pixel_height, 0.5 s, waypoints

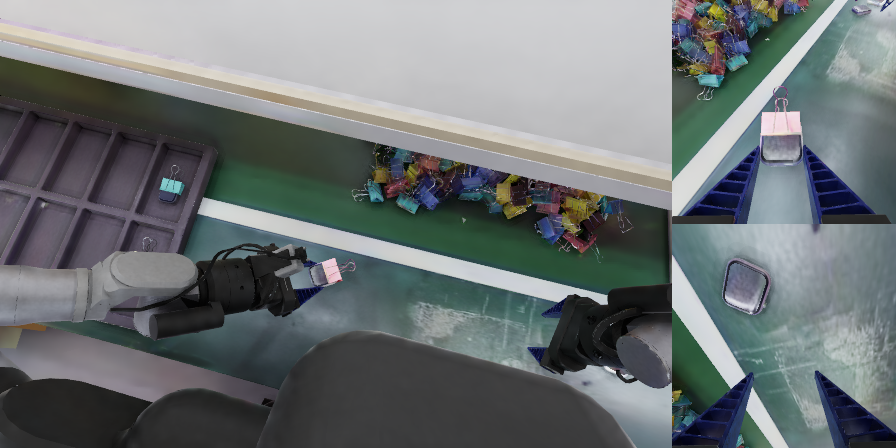R 371 816 66, -7 99 9, -48 4 -87, 67. L -38 804 168, 77 59 23, 30 -1 -95, 45. Camera 876, 0 95 32, 100 0 0

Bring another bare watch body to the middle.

R585340052507542514501 L267252082499475502455
